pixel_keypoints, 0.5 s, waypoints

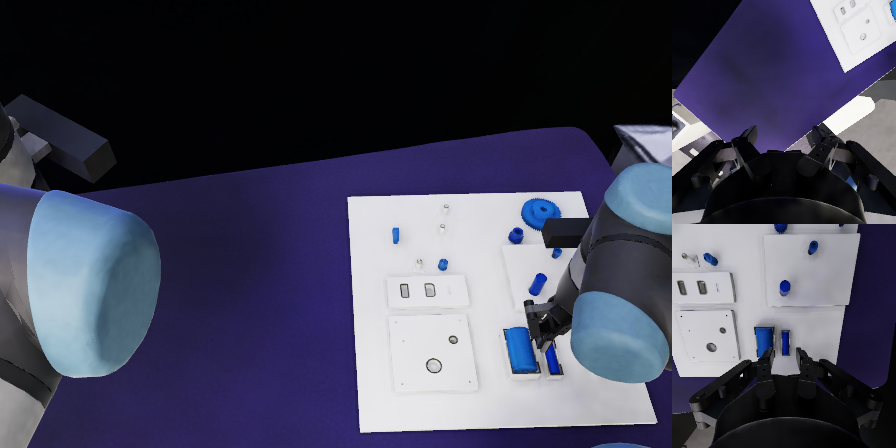R 290 148 798, 0 60 80, 100 -2 2, 37. L -250 62 558, -2 58 81, 85 44 -29, 85. Camera 803, 0 -59 -81

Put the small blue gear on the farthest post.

R719427644674509628716507628 L168485500
